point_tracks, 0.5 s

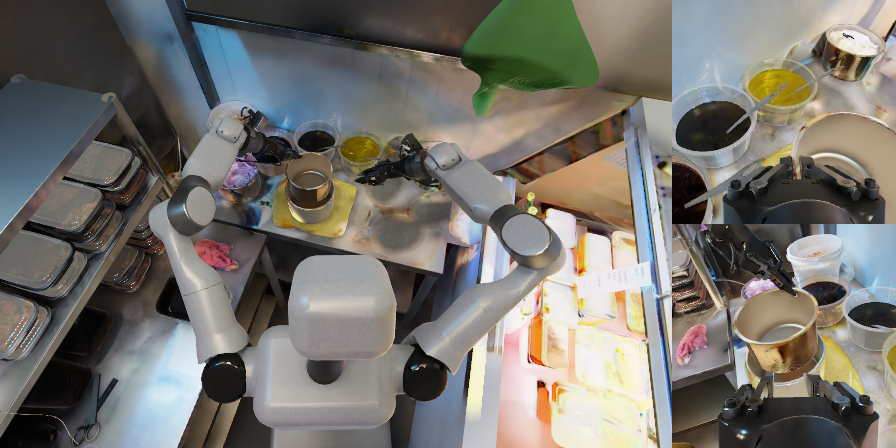R 71 -148 1230, -75 9 66, 46 -65 61, 33. L -124 -233 1324, 63 8 77, 56 65 -52, 7. Camera 1243, 0 -50 -86
0: (389.7, 171.0, 1.151)
1: (354.6, 182.5, 1.213)
2: (361.7, 173.0, 1.246)
10: (273.7, 148.2, 1.231)
11: (302.0, 158.5, 1.317)
12: (298.0, 154.0, 1.331)

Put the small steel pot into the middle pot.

0: (389.8, 171.0, 1.151)
1: (354.6, 182.6, 1.213)
2: (361.8, 172.8, 1.246)
10: (274.9, 159.5, 1.276)
11: (301.7, 168.2, 1.363)
12: (298.9, 165.0, 1.374)
